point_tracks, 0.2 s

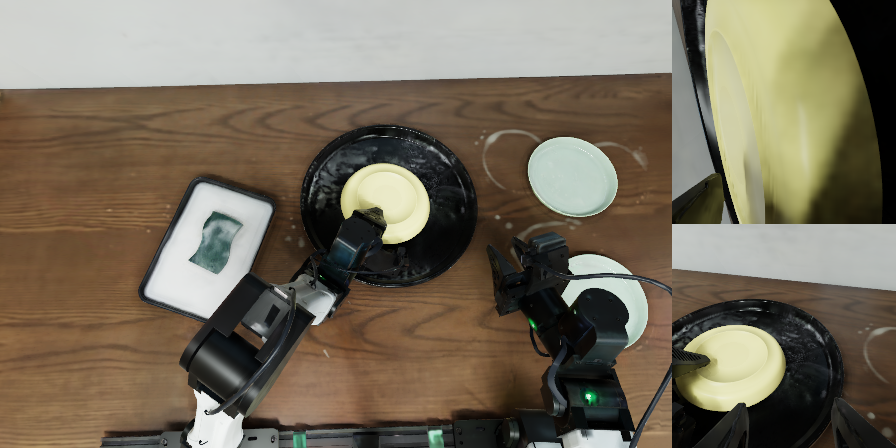R 259 38 728, -29 -73 62, 95 -27 12, 38. L 72 -2 935, 40 -49 77, -28 74 61, 55. Camera 909, 1 -35 -94
0: (548.6, 315.3, 0.653)
1: (487.1, 254.3, 0.725)
2: (521.7, 243.7, 0.731)
10: (349.2, 255.7, 0.842)
11: (366.3, 236.8, 0.958)
12: (378.9, 208.6, 0.912)

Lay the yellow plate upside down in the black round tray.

0: (548.7, 315.3, 0.653)
1: (487.1, 254.2, 0.724)
2: (521.7, 243.6, 0.731)
10: (349.5, 256.5, 0.833)
11: (367.3, 237.2, 0.949)
12: (380.0, 208.4, 0.902)
